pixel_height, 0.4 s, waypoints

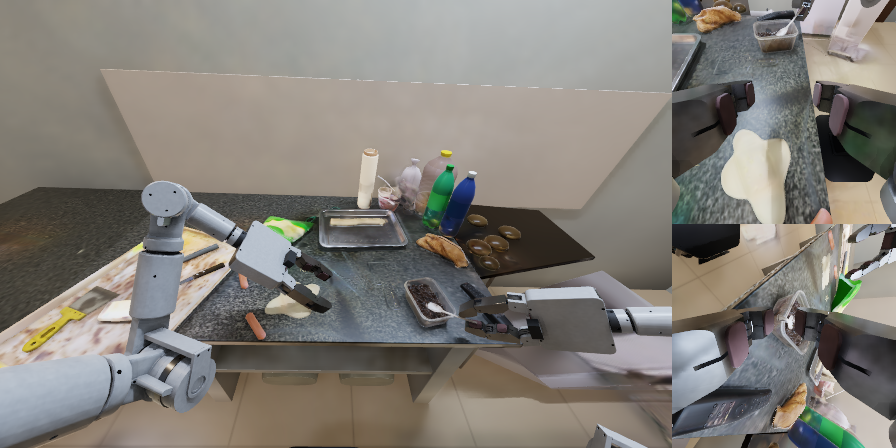R 402 610 372, -73 58 35, -44 -80 40, 43. L -9 568 429, 76 65 -1, -2 0 -100, 102. Base. Camera 691, 2 60 80, 100 -4 0

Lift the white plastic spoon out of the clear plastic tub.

R465318082499500500458 L326290123500500500499 B500500500
